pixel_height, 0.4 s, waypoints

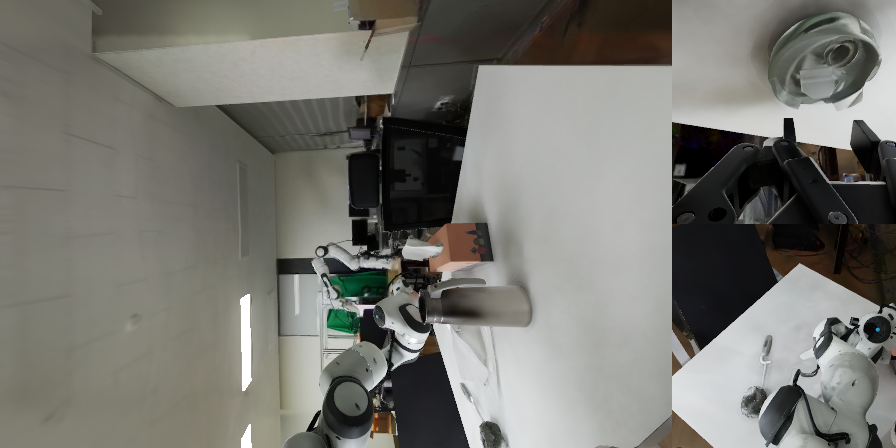R 1145 322 -87, 57 76 -31, 46 1 89, 42. Camera 385, 95 -8 -30, 8 100 0

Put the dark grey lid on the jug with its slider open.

R449288025500500499499
